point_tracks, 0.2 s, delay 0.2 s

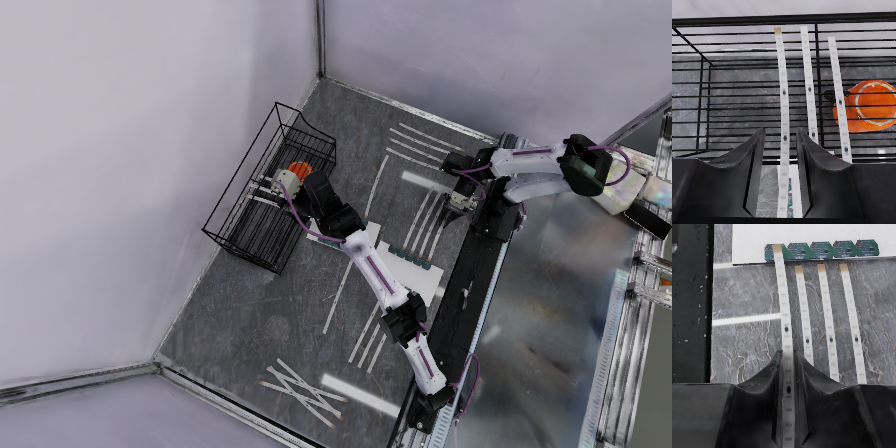R 342 -1 1152, -43 88 20, -88 -46 14, 8. L -133 -48 997, -78 -18 60, 43 -86 29, 27. Camera 1142, 1 -31 -95
0: (462.7, 189.6, 1.128)
1: (447.9, 225.6, 1.150)
2: (439.7, 221.5, 1.154)
10: (320.4, 213.5, 0.924)
11: (291.6, 199.1, 1.004)
12: (283.6, 213.7, 0.990)

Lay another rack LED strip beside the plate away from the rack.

0: (463.2, 188.4, 1.147)
1: (447.2, 223.3, 1.168)
2: (441.5, 220.4, 1.170)
10: (318.1, 214.2, 0.944)
11: (290.3, 199.7, 1.024)
12: (282.2, 214.3, 1.010)
